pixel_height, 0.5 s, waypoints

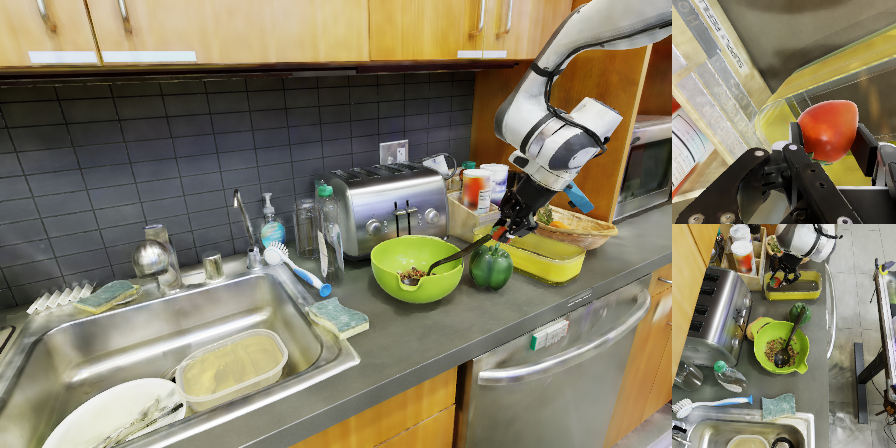R 399 345 812, -32 87 36, -6 36 -93, 41. Camera 403, -2 34 94, 100 6 0

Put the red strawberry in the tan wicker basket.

R512204131497494490460
